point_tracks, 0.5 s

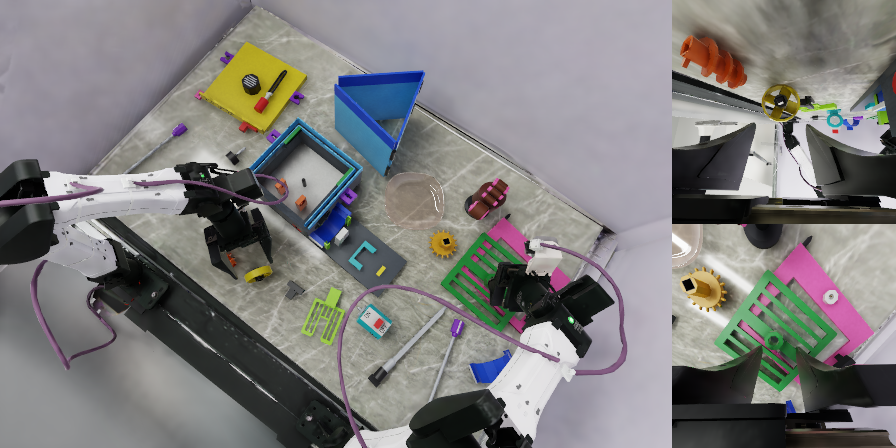R 374 130 812, 0 -40 92, 100 2 1, 55. L -188 87 813, 22 65 73, 91 -40 8, 80. Camera 883, 0 -25 -97
0: (531.9, 317.1, 0.702)
1: (488.5, 282.6, 0.811)
2: (522.1, 283.2, 0.812)
10: (227.7, 229.0, 0.725)
11: (272.1, 254.3, 0.817)
12: (230.1, 272.7, 0.809)

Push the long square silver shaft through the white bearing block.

0: (532.0, 317.2, 0.702)
1: (488.2, 282.6, 0.811)
2: (522.2, 283.3, 0.812)
10: (208.3, 227.7, 0.703)
11: (252.8, 256.5, 0.794)
12: (212.8, 269.0, 0.791)
